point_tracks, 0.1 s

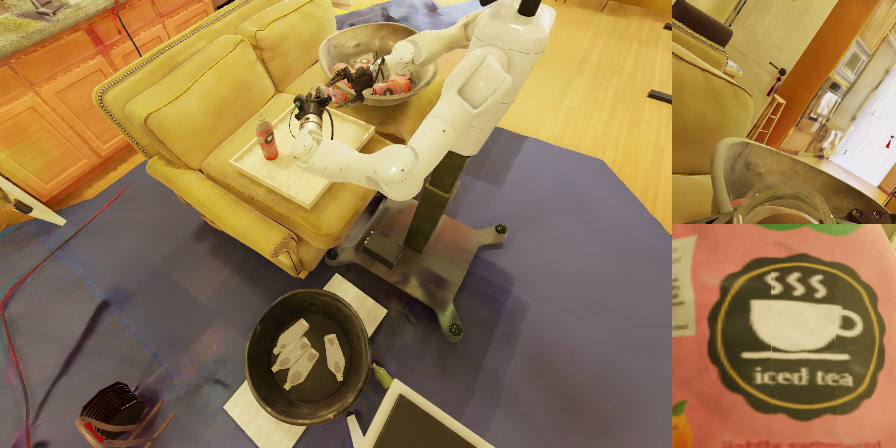R -8 -491 1162, -88 46 6, -46 -89 5, 84. L -72 -467 1059, 3 -87 49, 82 -26 -51, 29. Camera 1127, -2 -52 -85
0: (361.6, 81.7, 1.154)
1: (340.2, 108.6, 1.159)
2: (327.8, 85.4, 1.165)
10: (313.3, 115.0, 1.000)
11: (321.2, 88.0, 1.047)
12: (310.2, 94.8, 1.072)

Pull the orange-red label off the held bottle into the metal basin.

0: (361.0, 82.2, 1.155)
1: (339.0, 108.0, 1.159)
2: (327.9, 87.2, 1.165)
10: (313.3, 115.1, 1.001)
11: (320.0, 88.8, 1.049)
12: (311.4, 94.2, 1.069)
